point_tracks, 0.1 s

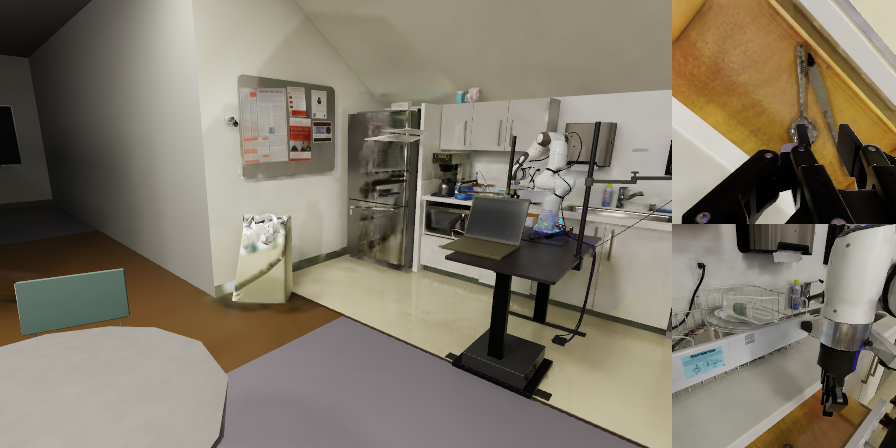R 1498 -165 3196, -1 98 21, -100 -2 1, 28. Camera 587, 0 -97 -23
0: (512.1, 190.9, 3.171)
1: (513.3, 204.8, 3.196)
2: (507.7, 204.7, 3.196)

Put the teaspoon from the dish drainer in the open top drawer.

0: (522.8, 186.1, 3.129)
1: (523.2, 200.1, 3.165)
2: (518.0, 200.1, 3.160)
